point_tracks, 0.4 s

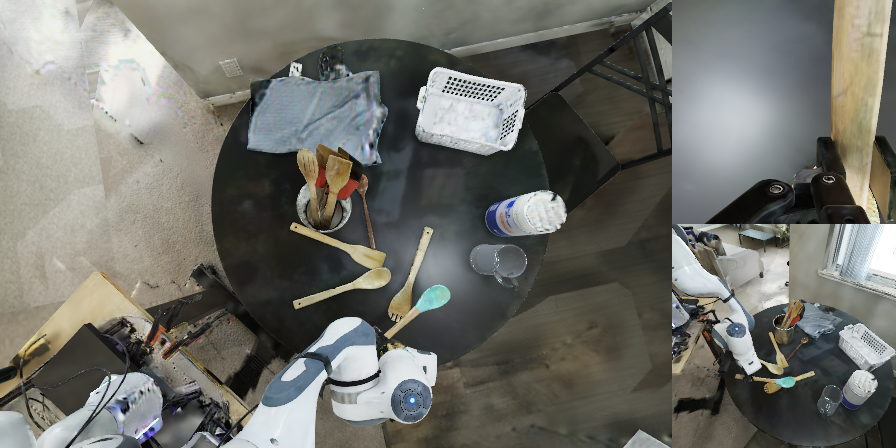R 129 315 871, 1 8 100, -64 -77 6, 18. Camera 1005, 0 -8 -100
0: (391.1, 355.6, 0.752)
1: (388.4, 346.6, 0.870)
2: (379.2, 335.5, 0.873)

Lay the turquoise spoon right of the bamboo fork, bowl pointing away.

0: (416.6, 360.7, 0.787)
1: (408.6, 348.8, 0.906)
2: (403.2, 343.7, 0.907)
